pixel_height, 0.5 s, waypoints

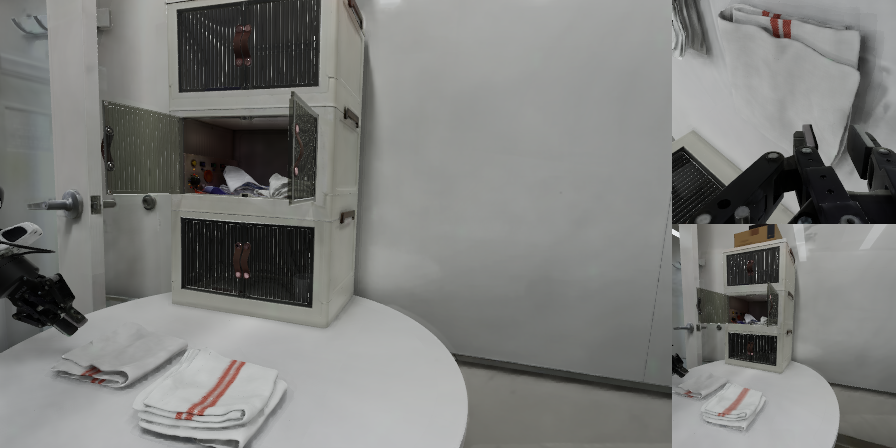R -491 283 607, 69 71 16, -72 66 21, 29. Camera 351, 0 11 99, 100 -4 0

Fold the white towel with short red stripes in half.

R089341030500499502501
